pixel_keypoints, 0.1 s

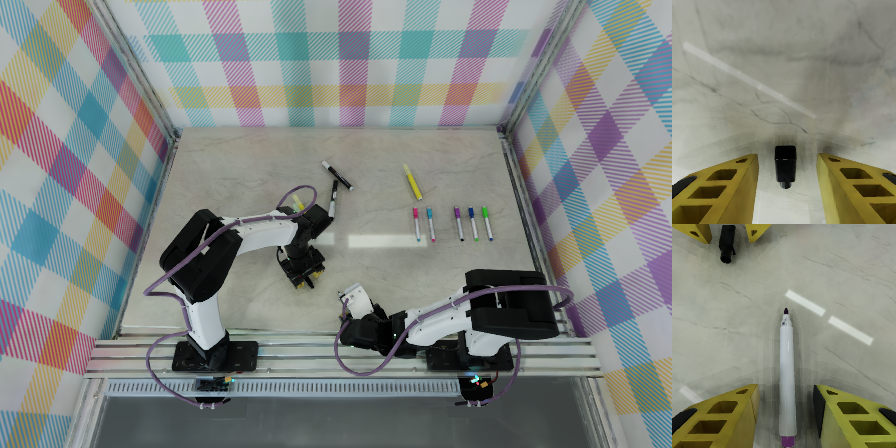R 43 224 952, -37 -15 91, 83 -49 26, 33. L -76 148 997, 12 63 77, 83 -49 27, 36. Camera 952, -1 -50 -87

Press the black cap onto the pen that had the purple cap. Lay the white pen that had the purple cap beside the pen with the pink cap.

R538658500507639499526620501 L464545500482573501462592498
